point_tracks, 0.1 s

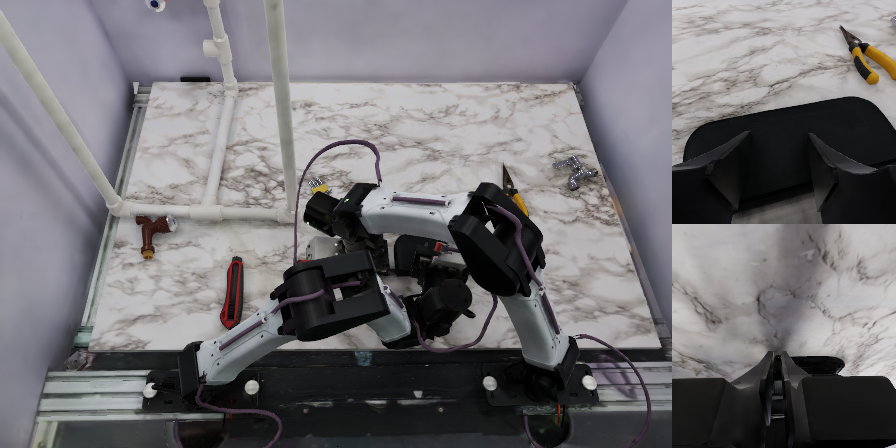R 95 94 1018, 13 47 87, -3 -88 48, 9. L 213 53 1013, 21 -79 57, 98 18 -12, 55. Camera 942, 1 -50 -86
0: (379.3, 244.0, 0.913)
1: (382.8, 276.2, 1.011)
2: (381.7, 263.2, 1.025)
10: (434.2, 301.9, 0.945)
11: (458.6, 253.3, 1.009)
12: (422.0, 246.6, 1.018)

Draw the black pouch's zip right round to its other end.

0: (380.2, 245.2, 0.911)
1: (383.2, 276.4, 1.009)
2: (382.4, 267.4, 1.019)
10: (432.6, 303.8, 0.950)
11: (457.5, 256.8, 1.017)
12: (420.9, 249.1, 1.025)
